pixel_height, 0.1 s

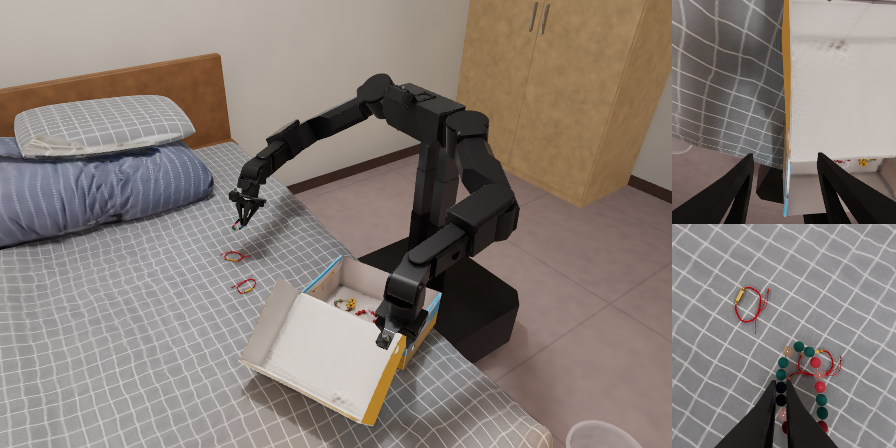R -306 933 1373, -22 86 -45, -90 0 43, 8. L 142 860 792, -1 100 7, -86 -5 50, 50. Camera 1097, 0 56 83, 100 0 0

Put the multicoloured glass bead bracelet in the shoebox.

R259223198497493501492 L398339237500500500501
